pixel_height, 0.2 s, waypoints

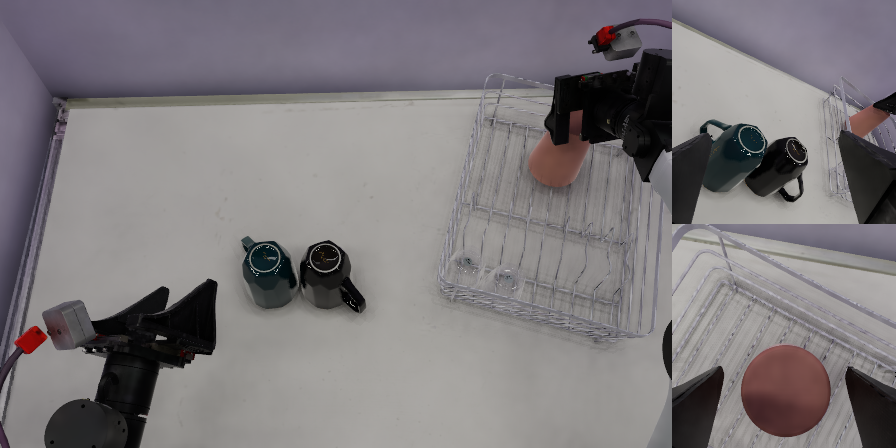R 372 766 567, -16 59 79, 98 -1 20, 88. L -190 673 242, 13 -5 99, 77 -62 -13, 88. Camera 929, -1 90 44, 100 1 0

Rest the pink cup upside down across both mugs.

R570130128498500500501 L179292257500500500500
